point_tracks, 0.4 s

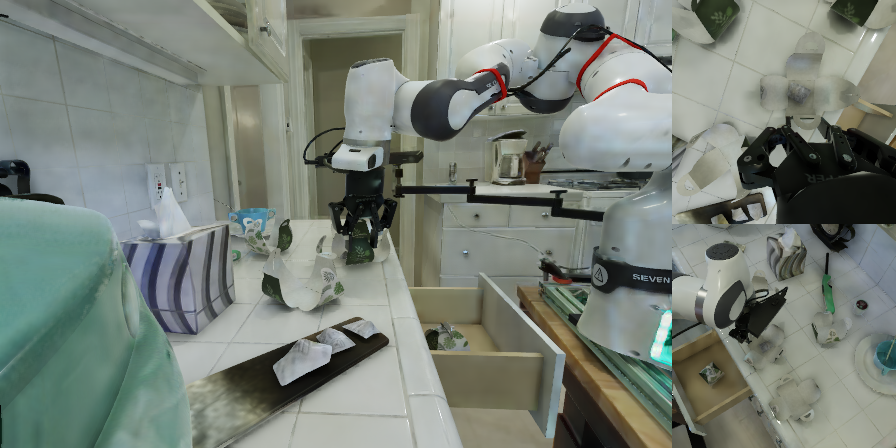R 53 43 680, -2 93 35, 95 -9 31, 52. Camera 450, -2 -98 -21
0: (364.3, 188.5, 0.637)
1: (344.9, 246.5, 0.669)
2: (376.9, 242.6, 0.691)

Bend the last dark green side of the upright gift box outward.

0: (376.7, 200.7, 0.601)
1: (352.1, 249.7, 0.666)
2: (377.9, 246.5, 0.684)
